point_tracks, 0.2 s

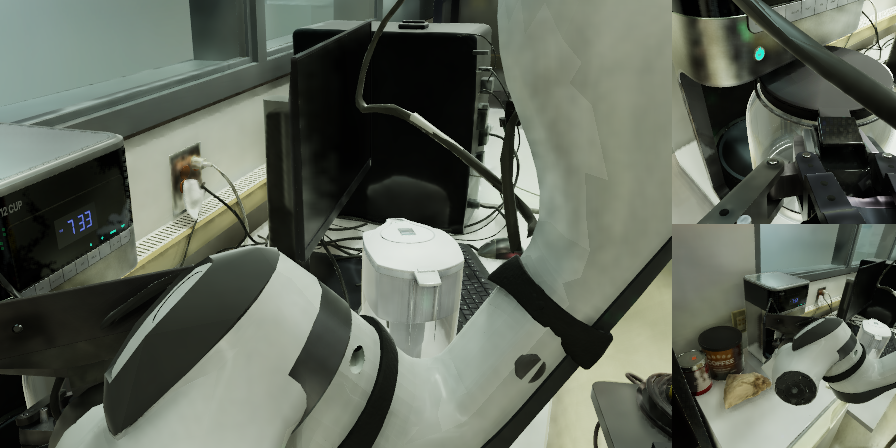R -186 131 551, -37 -2 93, 92 -17 36, 31. Camera 522, 0 -93 -38
0: (122.5, 425.5, 0.440)
1: (80.1, 390.0, 0.542)
2: (143.4, 374.2, 0.561)

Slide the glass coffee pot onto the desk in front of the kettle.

0: (187.3, 430.2, 0.429)
1: (151.0, 389.3, 0.537)
2: (175.9, 383.3, 0.544)
